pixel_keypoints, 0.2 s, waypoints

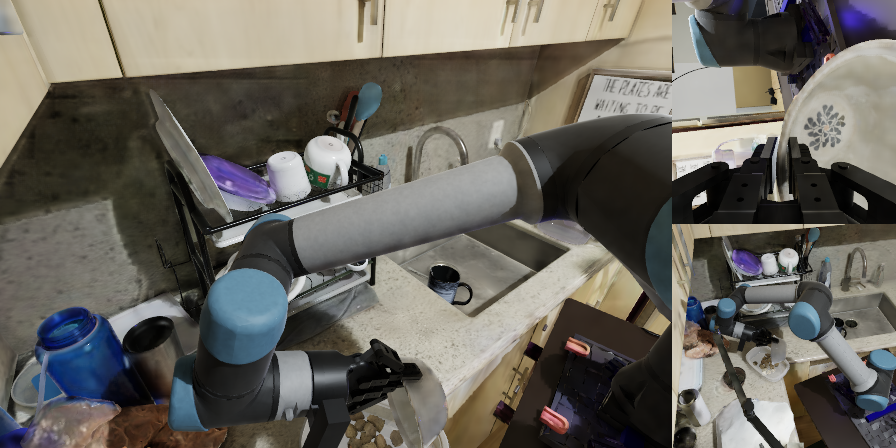R 101 216 466, 92 11 38, -28 86 43, 8. Camera 632, -1 -85 -52

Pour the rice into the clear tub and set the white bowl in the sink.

R483750508565723498561736493
